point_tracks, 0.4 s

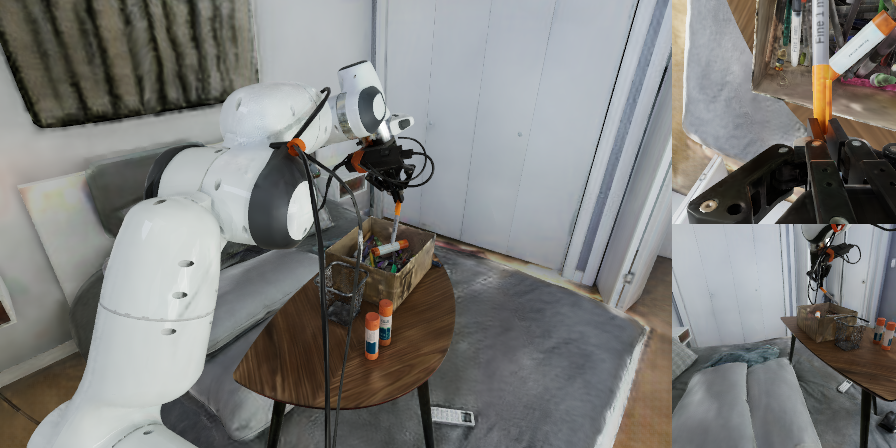R 162 -69 967, 37 78 51, -86 7 51, 10. Camera 603, -2 -88 -47
0: (384.5, 157.2, 0.905)
1: (403.8, 196.8, 0.959)
2: (392.9, 198.0, 0.974)

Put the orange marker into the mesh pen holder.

0: (383.1, 158.5, 0.900)
1: (400.3, 198.6, 0.957)
2: (393.0, 199.3, 0.967)
